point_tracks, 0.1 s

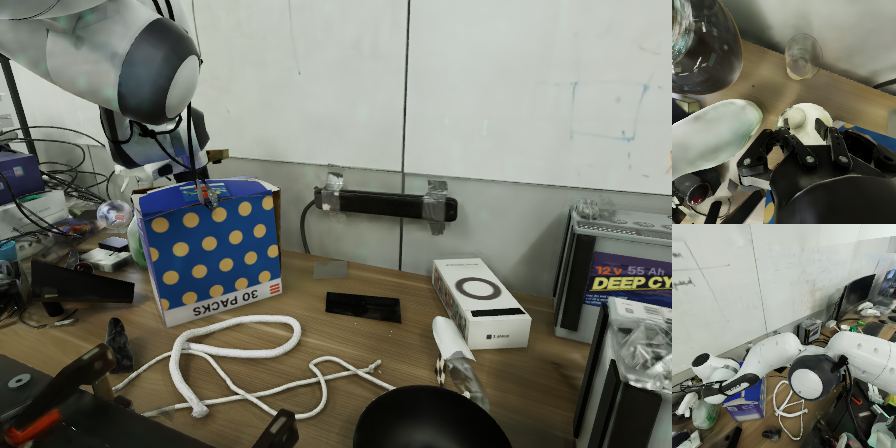R -316 11 996, 10 85 52, 99 -2 -15, 48. Camera 448, -3 -93 -36
0: (194.5, 185.0, 0.933)
1: (195.3, 228.7, 1.001)
2: (221.2, 228.1, 0.991)

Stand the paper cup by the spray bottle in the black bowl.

0: (192.8, 176.8, 0.923)
1: (191.7, 221.9, 0.990)
2: (220.6, 221.4, 0.980)
